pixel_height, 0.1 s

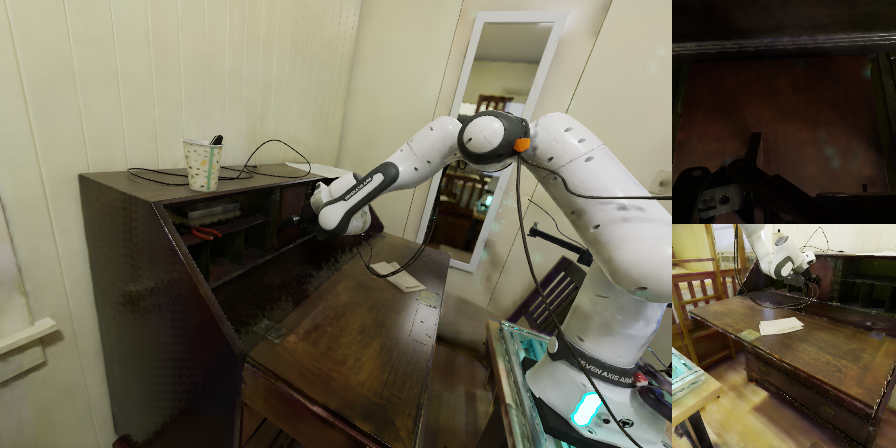R -123 353 914, -63 67 38, -51 0 -86, 88. Camera 427, 5 32 95, 99 -16 0

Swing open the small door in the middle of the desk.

R287223087502501503501
